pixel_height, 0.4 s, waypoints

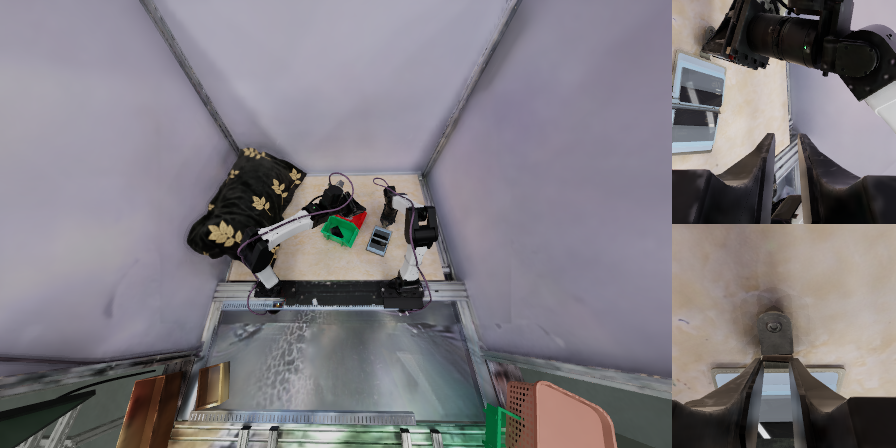R 249 948 527, 9 98 19, 91 0 -41, 19. L 91 713 472, 75 43 50, 52 -85 -5, 16. Camera 972, -3 87 49, 100 4 0

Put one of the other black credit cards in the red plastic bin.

R385224020497500500512 L362209259500500500499
